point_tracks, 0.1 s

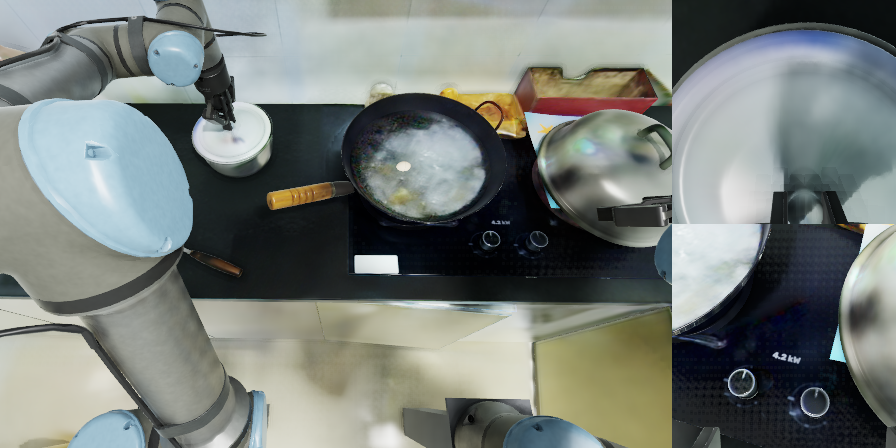R 459 -25 549, -20 -2 98, 96 -19 19, 87. L -261 -248 829, 0 45 89, 20 -88 44, 21. Camera 741, -1 -45 -89
0: (718.3, 206.5, 0.432)
1: (594.5, 214.9, 0.539)
2: (647.9, 202.6, 0.559)
10: (212.6, 81.3, 0.722)
11: (231.4, 115.7, 0.838)
12: (225.8, 128.3, 0.820)

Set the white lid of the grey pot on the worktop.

0: (718.3, 206.5, 0.432)
1: (594.3, 215.0, 0.539)
2: (647.9, 202.6, 0.559)
10: (212.3, 79.6, 0.718)
11: (229.9, 117.6, 0.830)
12: (227.1, 123.8, 0.821)
